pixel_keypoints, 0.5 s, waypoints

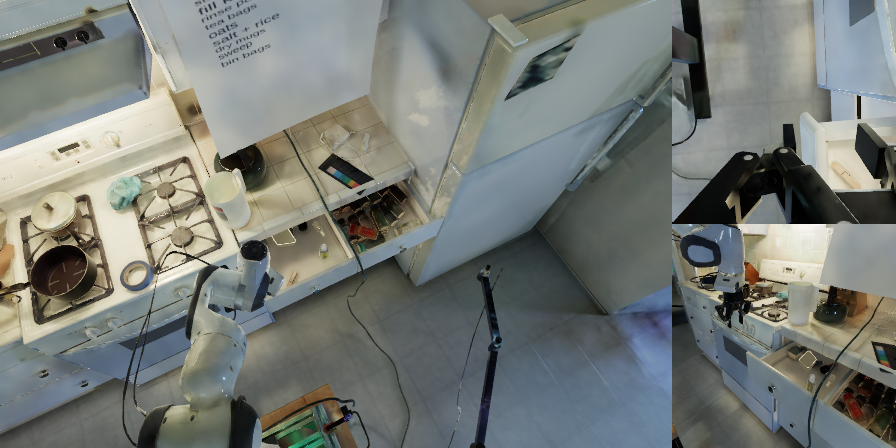R -273 236 1397, -18 49 85, -39 -83 40, 49. Camera 1436, 0 -46 -89

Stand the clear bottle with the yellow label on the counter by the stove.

R454558553445588553453556555
